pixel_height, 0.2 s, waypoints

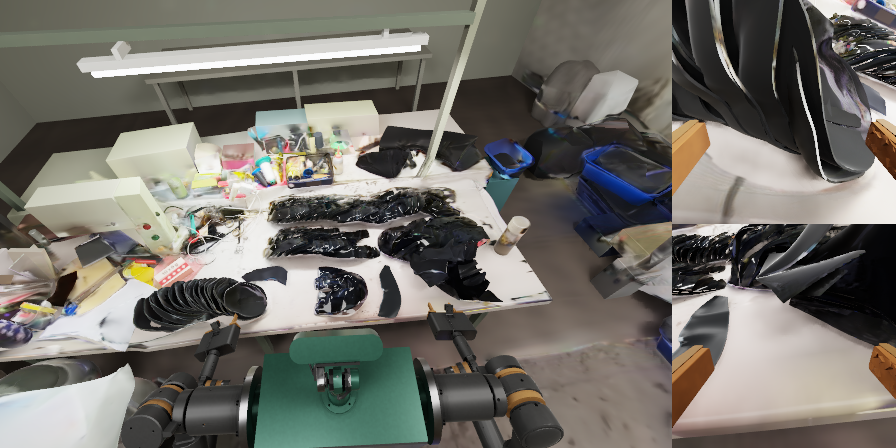R 377 1099 508, -9 39 92, 99 13 4, 72. L -454 1123 468, -5 35 94, 93 -33 17, 72. Camera 1213, -2 76 65, 100 2 0

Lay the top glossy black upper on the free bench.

R426300113497493517499 L226321089500500500500
